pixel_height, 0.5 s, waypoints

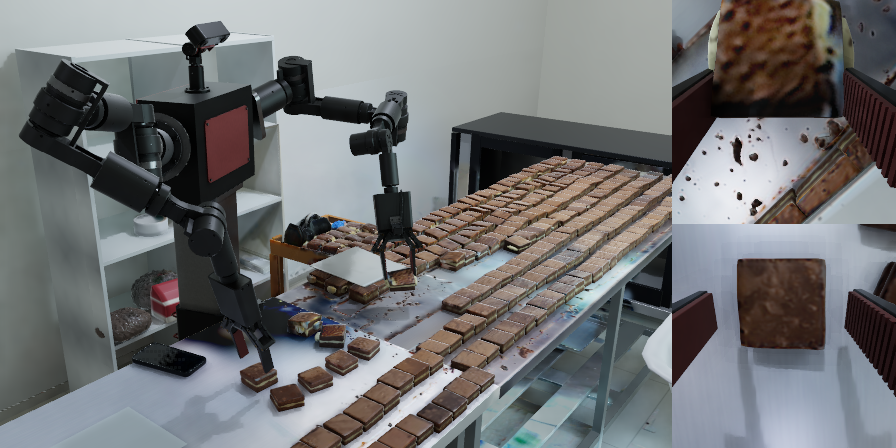R -169 791 1328, 18 96 19, 71 0 -70, 73. L 166 770 1717, 10 92 -38, -99 6 -11, 66. Camera 846, 0 34 94, 100 0 0

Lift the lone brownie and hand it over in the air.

R256361055499499500501 L392278083495530506498
